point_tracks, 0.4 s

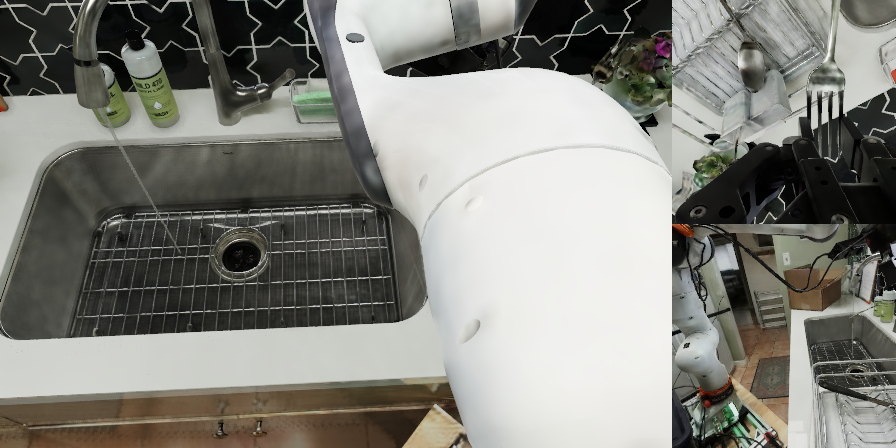R 168 -217 673, 28 22 93, -76 -54 36, 25. Camera 764, -1 -54 -84
0: (456.4, 5.0, 0.561)
1: (476.5, 68.3, 0.665)
2: (447.5, 54.0, 0.681)

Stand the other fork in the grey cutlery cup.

0: (461.6, -0.5, 0.568)
1: (479.6, 52.3, 0.675)
2: (466.6, 46.5, 0.683)
